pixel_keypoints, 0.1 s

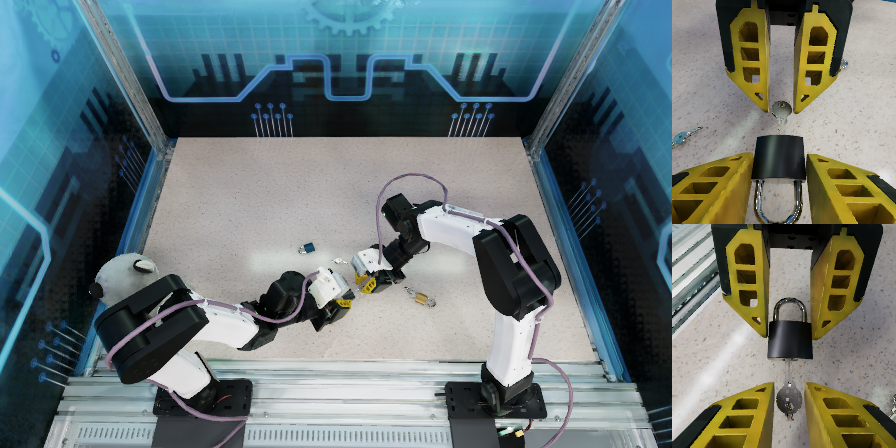R 63 141 941, -65 66 37, -50 -74 44, 16. L 15 166 931, 77 -10 63, 49 72 -49, 32. Camera 938, -1 -55 -83

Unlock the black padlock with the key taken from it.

R559548493523605486517589483 L466621491516612487506588483
